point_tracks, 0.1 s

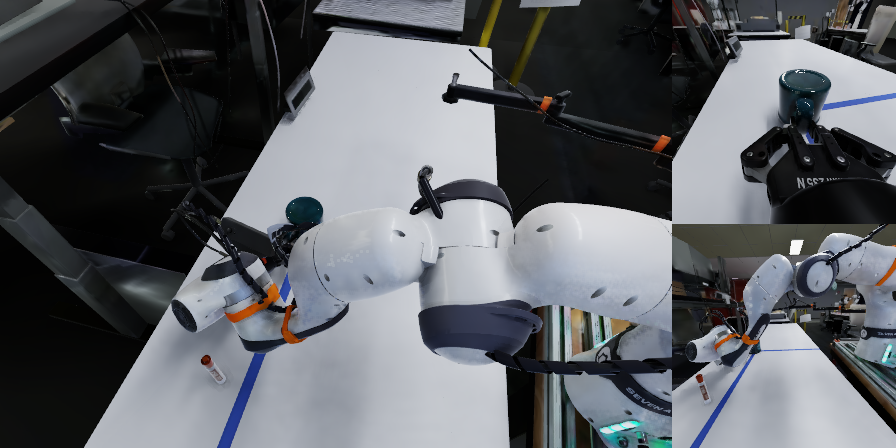R -122 40 914, 42 -36 83, 88 37 -29, 26. Camera 774, 0 -64 -77
0: (259.8, 260.6, 0.815)
1: (280.6, 236.2, 0.921)
2: (295.8, 243.1, 0.908)

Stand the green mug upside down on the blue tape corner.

0: (259.5, 258.6, 0.801)
1: (277.1, 234.3, 0.912)
2: (299.4, 243.9, 0.893)
